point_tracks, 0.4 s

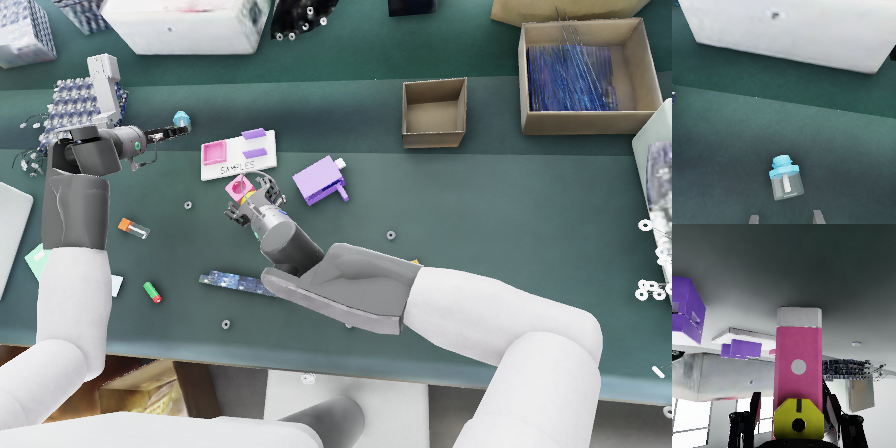R -169 -56 750, -45 -38 81, -74 67 -9, 63. L -372 -205 887, 13 -31 94, 97 -13 -18, 53. Camera 737, -18 -33 -92
0: (266.2, 218.2, 0.653)
1: (263.6, 180.6, 0.754)
2: (230.6, 209.1, 0.746)
10: (138.9, 138.9, 0.774)
11: (185.6, 130.1, 0.880)
12: (156.3, 135.8, 0.893)

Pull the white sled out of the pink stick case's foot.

0: (266.1, 218.3, 0.653)
1: (263.1, 180.7, 0.754)
2: (230.5, 209.0, 0.746)
10: (145.7, 127.7, 0.764)
11: (189.1, 124.7, 0.877)
12: (159.8, 134.0, 0.886)
